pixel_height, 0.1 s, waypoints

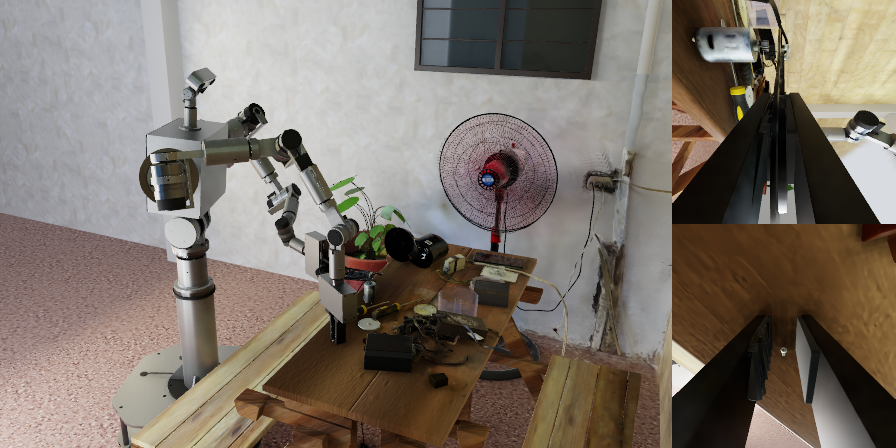R 6 863 1456, 1 100 -1, 45 -2 -89, 18. L 10 780 1731, 59 0 -81, 0 -100 0, 7. Camera 875, 0 34 94, 100 0 0

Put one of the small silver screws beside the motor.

R338336012500500500491 L339268095500501500494
